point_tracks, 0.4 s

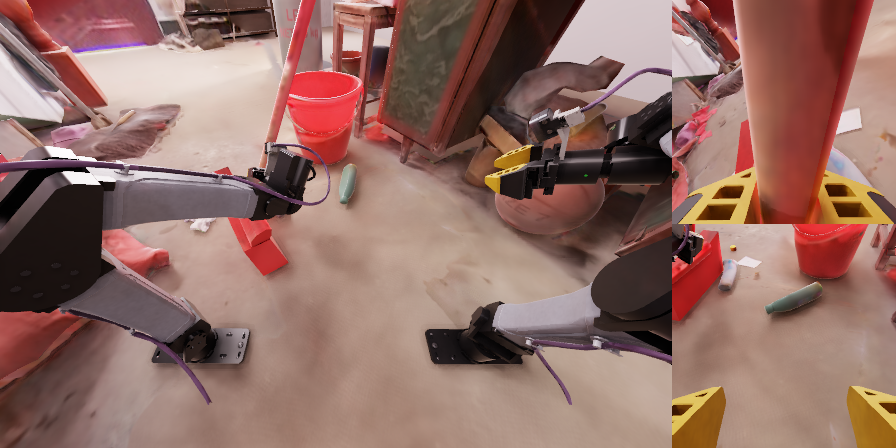R 332 -111 420, -68 -14 72, 64 -58 50, 70. L -208 -136 559, -60 -49 64, 74 -4 67, 23. Camera 549, 1 -63 -78
0: (588.1, 167.1, 0.334)
1: (491.1, 180.8, 0.398)
2: (502.1, 161.1, 0.443)
10: (278.3, 191.1, 0.482)
11: (267.6, 175.3, 0.573)
12: (252.2, 173.4, 0.545)

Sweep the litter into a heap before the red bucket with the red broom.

10: (294.4, 176.2, 0.511)
11: (282.9, 161.2, 0.599)
12: (276.2, 160.3, 0.587)
